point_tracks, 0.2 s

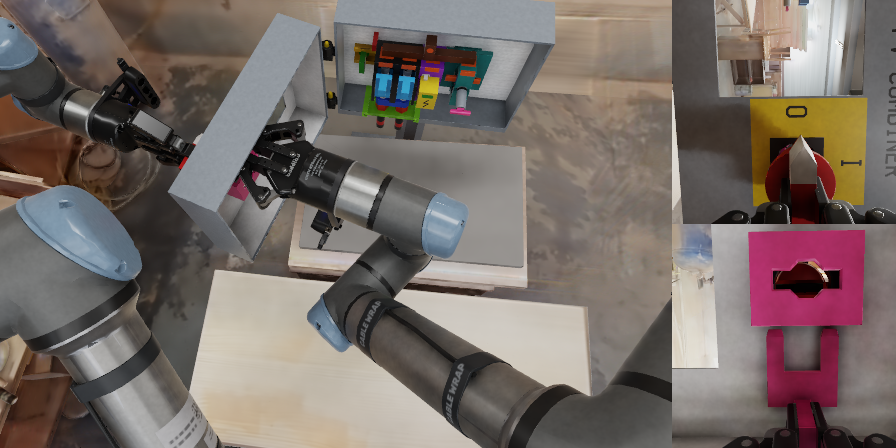R -142 -107 641, -91 -37 18, -41 86 -31, 13. L -222 -108 743, 92 36 -17, -4 -35 -94, 17. Camera 1769, -3 -35 -94
0: (311.2, 175.7, 0.619)
1: (237.0, 135.3, 0.646)
2: (225.6, 154.7, 0.636)
10: (130.5, 130.3, 0.763)
11: (190.9, 149.3, 0.725)
12: (198.5, 160.8, 0.760)

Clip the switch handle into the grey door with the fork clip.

0: (310.8, 175.7, 0.620)
1: (234.4, 139.2, 0.645)
2: (227.5, 151.1, 0.639)
10: (131.6, 131.2, 0.762)
11: (193.8, 153.6, 0.732)
12: (197.8, 159.8, 0.751)
